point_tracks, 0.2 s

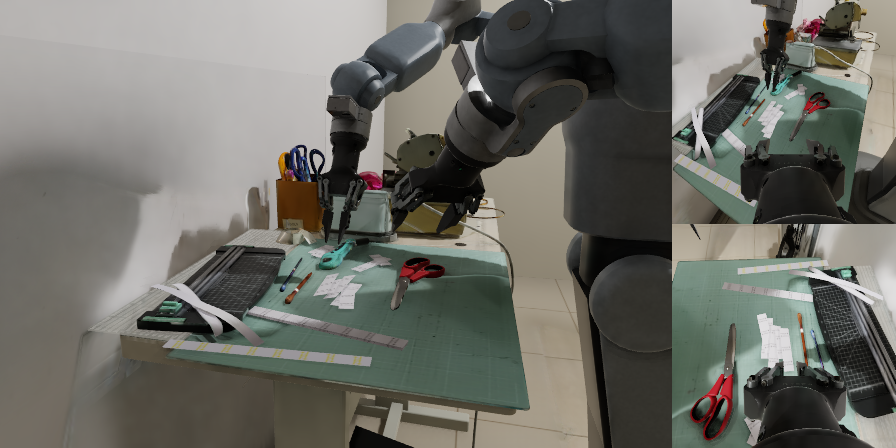R -5 25 943, -15 98 -14, -94 -10 31, 22. L 110 5 700, -21 52 83, 97 3 23, 65. Camera 334, 0 -97 -24
0: (343.5, 174.2, 0.959)
1: (344.4, 239.0, 0.936)
2: (322.8, 236.4, 0.949)
10: (452.5, 174.7, 0.600)
11: (445.9, 228.5, 0.710)
12: (387.4, 226.9, 0.690)

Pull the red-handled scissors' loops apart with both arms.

0: (375.0, 172.1, 0.980)
1: (374.1, 234.8, 0.952)
2: (352.9, 232.0, 0.968)
10: (443.8, 179.1, 0.665)
11: (446.4, 232.4, 0.765)
12: (401.4, 229.4, 0.762)
